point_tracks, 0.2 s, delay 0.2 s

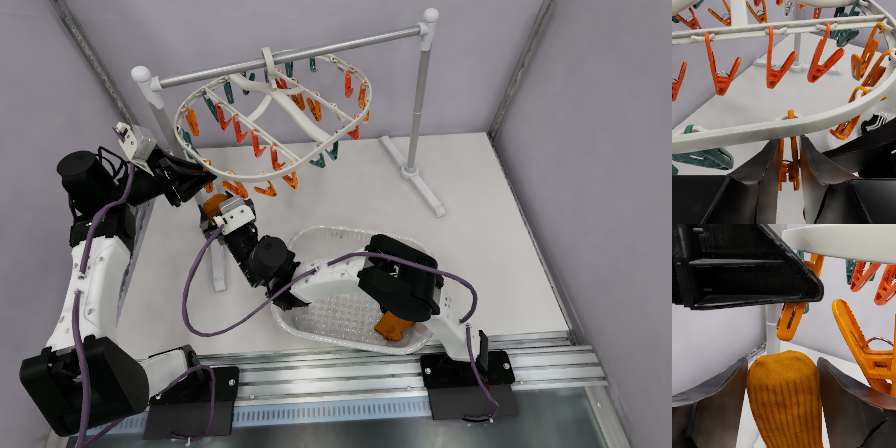R -249 -44 750, -55 -82 13, 81 -49 31, 52. L -258 -104 714, 81 -49 32, 59 66 -47, 15. Camera 881, -3 -56 -83
0: (245.8, 251.1, 0.734)
1: (199.8, 211.1, 0.739)
2: (231.5, 194.6, 0.761)
10: (145.9, 200.1, 0.675)
11: (209.0, 176.6, 0.706)
12: (201.6, 166.2, 0.722)

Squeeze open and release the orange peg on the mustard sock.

0: (249.0, 255.5, 0.736)
1: (212.8, 210.9, 0.749)
2: (226.9, 203.6, 0.759)
10: (147.2, 201.6, 0.674)
11: (209.3, 176.8, 0.707)
12: (205.3, 170.8, 0.716)
